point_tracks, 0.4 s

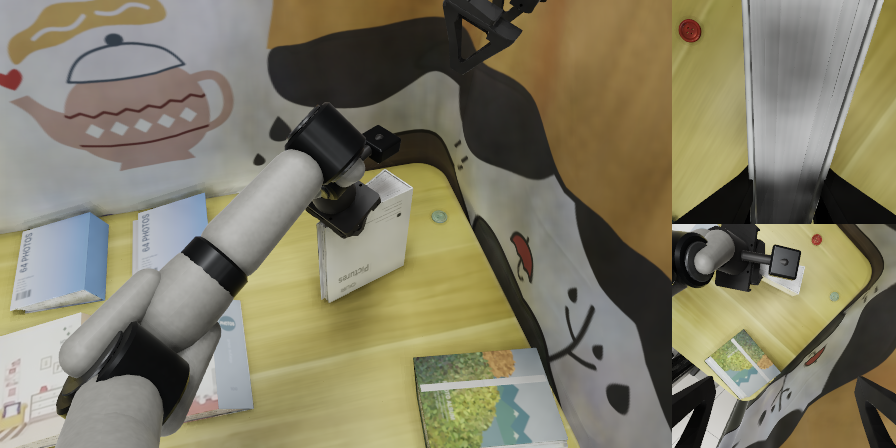R 141 -179 560, -20 50 84, 55 -65 52, 89. L 20 -1 812, 25 41 88, 72 53 -45, 27. Camera 791, 0 -62 -78
0: (545.0, -79.9, 0.459)
1: (457.2, 66.4, 0.532)
2: (505.2, 11.1, 0.588)
10: (328.0, 182.4, 0.707)
11: (362.9, 232.0, 0.802)
12: (338.5, 214.2, 0.823)

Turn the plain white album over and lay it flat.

0: (545.2, -79.6, 0.459)
1: (457.0, 67.0, 0.532)
2: (505.6, 11.2, 0.589)
10: (320.7, 170.6, 0.685)
11: (359.9, 222.5, 0.778)
12: (336.4, 208.7, 0.798)
